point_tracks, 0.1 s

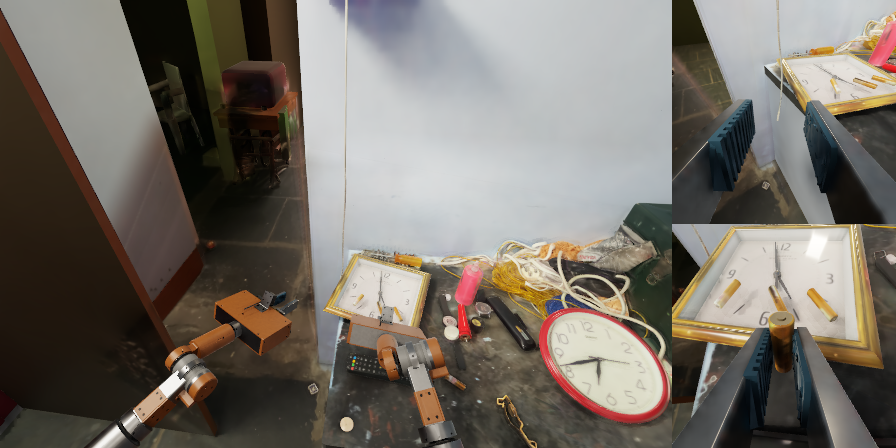R 118 249 809, 10 7 99, 98 18 -11, 12. L -125 198 820, 56 -17 81, 80 36 -48, 33. Base. Camera 774, 0 -80 -60
0: (385.4, 336.0, 0.689)
1: (376.5, 321.3, 0.810)
2: (389.2, 324.1, 0.807)
10: (250.8, 320.8, 0.722)
11: (294.7, 306.3, 0.807)
12: (279.7, 296.5, 0.832)
base: (0.000, 0.000, 0.000)

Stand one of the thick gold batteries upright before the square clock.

0: (362.7, 356.7, 0.704)
1: (358.5, 330.3, 0.824)
2: (369.1, 331.8, 0.821)
10: (250.7, 320.9, 0.722)
11: (294.6, 306.3, 0.807)
12: (279.8, 296.5, 0.832)
